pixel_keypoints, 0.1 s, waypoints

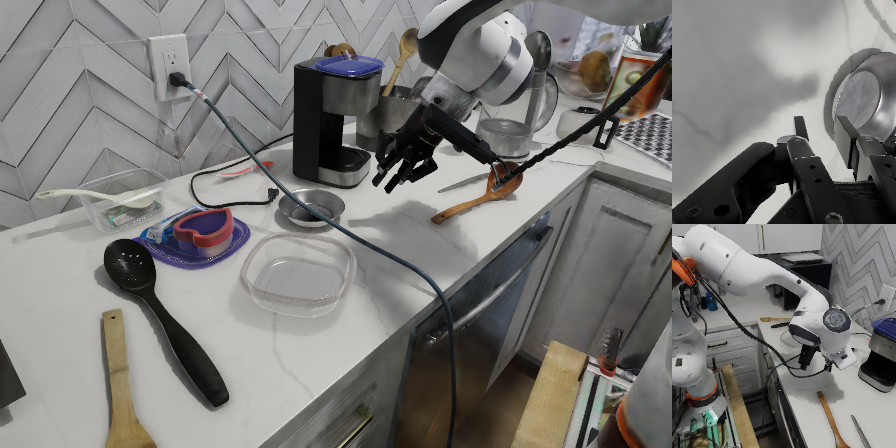R 93 -79 857, -55 74 39, -82 -41 -40, 26. Camera 468, 6 -85 -53

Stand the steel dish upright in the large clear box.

R561364520536447520514429520
